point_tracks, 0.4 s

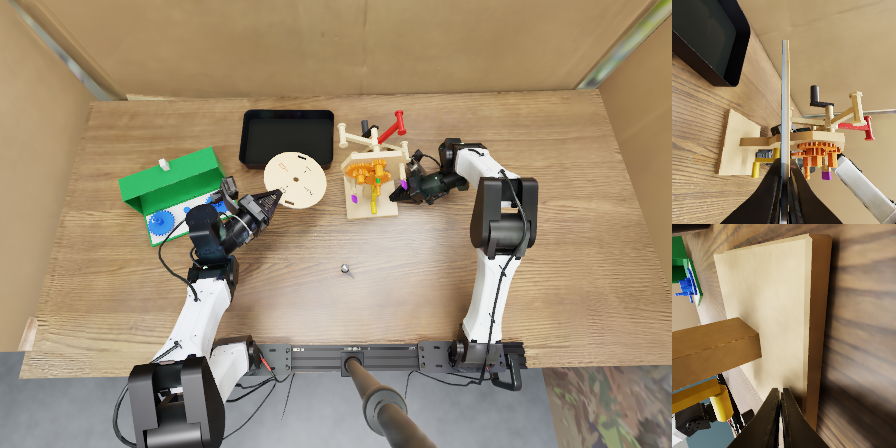R 158 -71 943, -82 28 49, 56 27 78, 0. L -133 -64 768, 60 -65 46, 29 -36 -89, 4. Camera 893, -1 -33 -94
0: (435.8, 183.0, 0.884)
1: (392.0, 196.8, 0.936)
2: (395.1, 199.2, 0.951)
10: (236.7, 230.7, 0.713)
11: (277.0, 192.8, 0.758)
12: (275.5, 197.5, 0.779)

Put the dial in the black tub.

0: (436.9, 186.2, 0.899)
1: (395.6, 201.8, 0.959)
2: (399.2, 203.9, 0.974)
10: (236.9, 202.0, 0.717)
11: (269.9, 166.7, 0.782)
12: (270.4, 173.3, 0.797)
